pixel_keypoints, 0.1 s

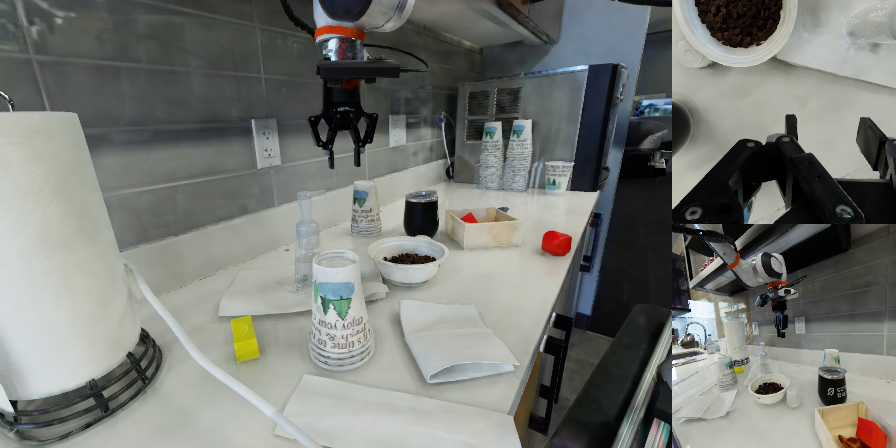R 17 -123 656, 5 95 30, -97 12 -22, 49. Camera 302, -6 -95 -30

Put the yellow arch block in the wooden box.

R458306346481413357447418352
